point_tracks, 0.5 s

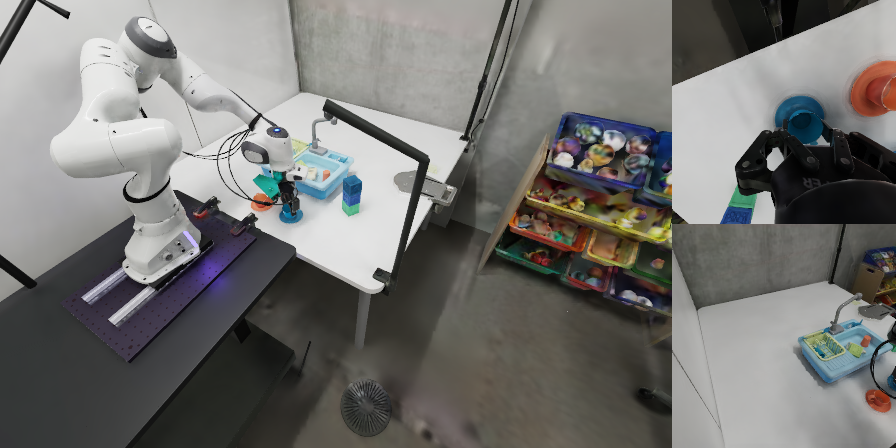R -188 -58 1197, 0 70 71, -62 -56 55, 59. Camera 848, -1 -70 -71
0: (285.9, 186.3, 1.112)
1: (294.9, 215.1, 1.175)
2: (284.4, 204.7, 1.219)

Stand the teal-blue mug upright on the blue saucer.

0: (285.9, 186.3, 1.112)
1: (296.8, 217.0, 1.167)
2: (282.7, 202.9, 1.227)
